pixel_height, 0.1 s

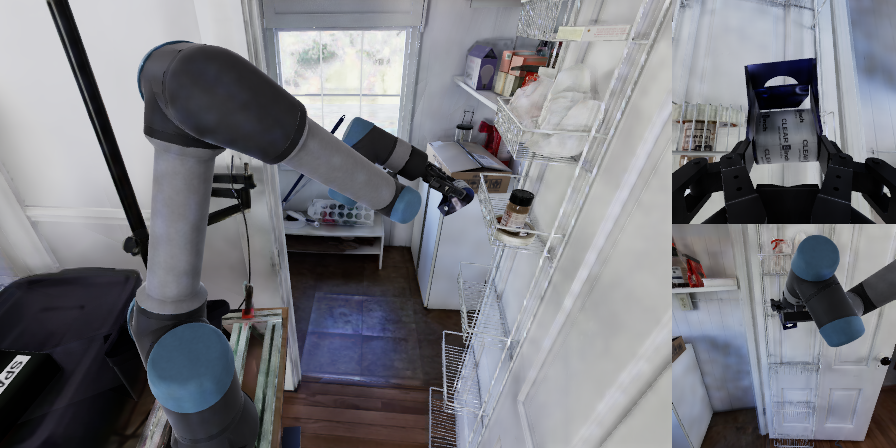R 295 353 740, 88 47 -2, 2 1 100, 53. Camera 650, 0 53 85, 100 0 0

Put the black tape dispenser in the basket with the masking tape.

R461149385500502489460
